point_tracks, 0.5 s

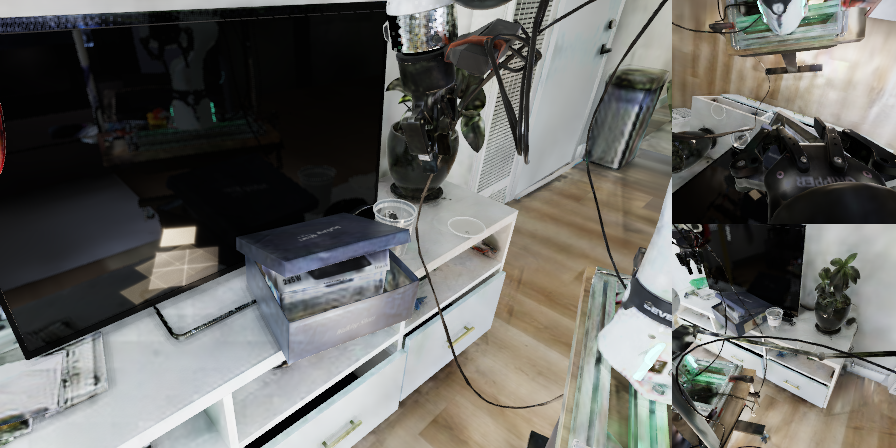R 156 -101 686, 23 82 53, -54 56 -63, 54. Camera 707, 3 -86 -52
0: (428.6, 81.3, 0.623)
1: (446.9, 147.7, 0.710)
2: (428.0, 170.0, 0.663)

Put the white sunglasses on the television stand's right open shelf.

0: (421.7, 98.8, 0.713)
1: (436.2, 159.5, 0.792)
2: (415.4, 172.3, 0.766)
